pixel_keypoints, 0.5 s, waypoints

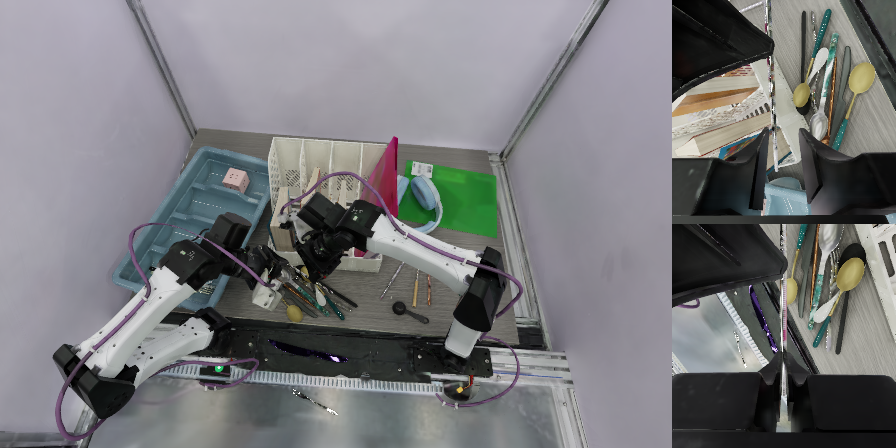R -53 125 826, -52 47 72, 52 -49 70, 4. L -131 108 841, 73 30 62, -48 86 14, 30. Camera 978, 2 -51 -86

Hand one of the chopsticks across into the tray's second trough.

R504548500476582503479575497 L410548519449578519460549516
